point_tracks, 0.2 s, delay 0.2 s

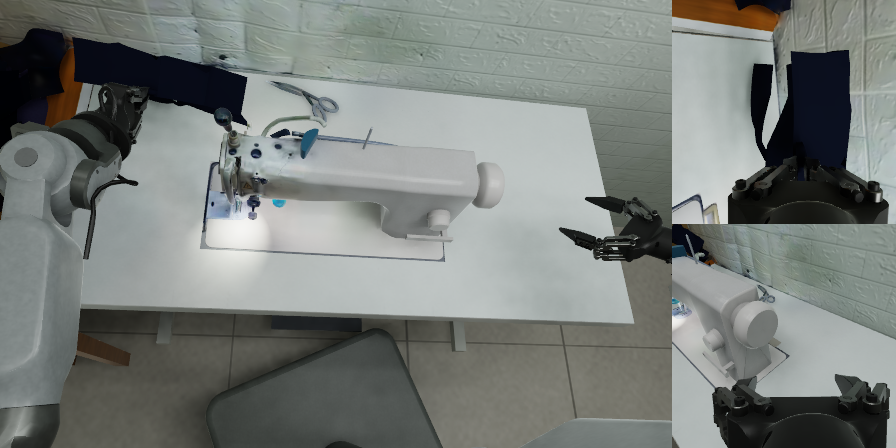R 411 -17 799, -66 -34 67, 70 -60 39, 89. L -312 -216 765, 3 -56 83, 20 -81 -55, 9. Camera 865, 15 -36 -92
0: (654.2, 240.1, 0.719)
1: (559.5, 233.6, 0.778)
2: (591.5, 196.1, 0.821)
10: (114.8, 119.5, 0.666)
11: (145.4, 83.4, 0.757)
12: (145.8, 100.7, 0.773)

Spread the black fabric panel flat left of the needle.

10: (106.0, 149.8, 0.675)
11: (133.4, 119.2, 0.775)
12: (134.1, 130.8, 0.785)
